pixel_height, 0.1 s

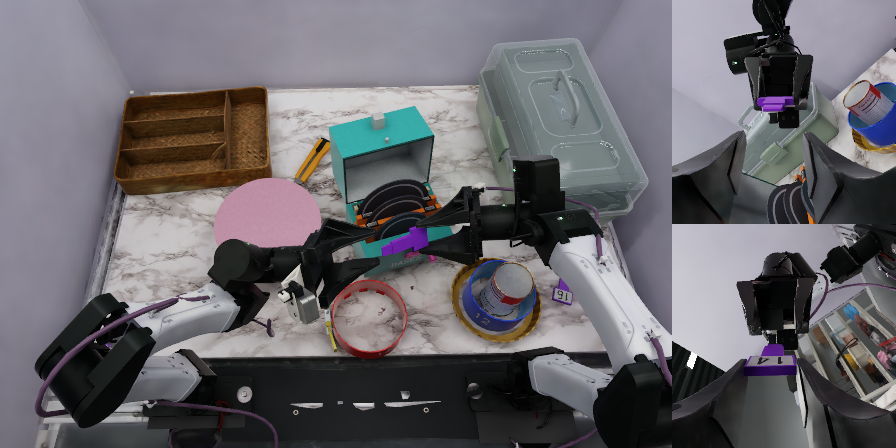R 137 681 356, -96 27 9, 16 79 -60, 38. L 43 678 326, 96 -27 -10, 16 80 -58, 45. Camera 956, -1 88 48, 100 1 0

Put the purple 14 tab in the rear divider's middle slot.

R426234275501500499462 L379245290500505498501
